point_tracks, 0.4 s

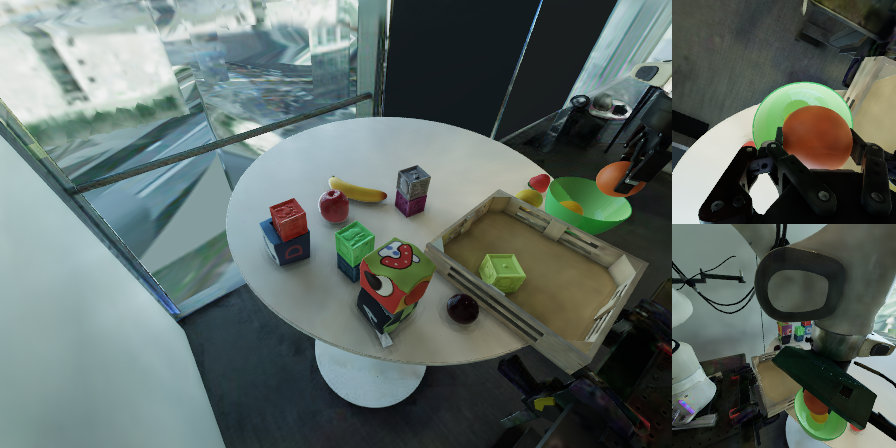R 570 -88 574, 3 71 71, -51 62 -60, 69. Camera 505, -2 -70 -71
0: (667.7, 123.1, 0.489)
1: (618.4, 169.0, 0.600)
2: (622.0, 192.5, 0.547)

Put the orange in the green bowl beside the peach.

0: (674.2, 125.7, 0.492)
1: (625.0, 175.6, 0.592)
2: (626.1, 188.4, 0.563)
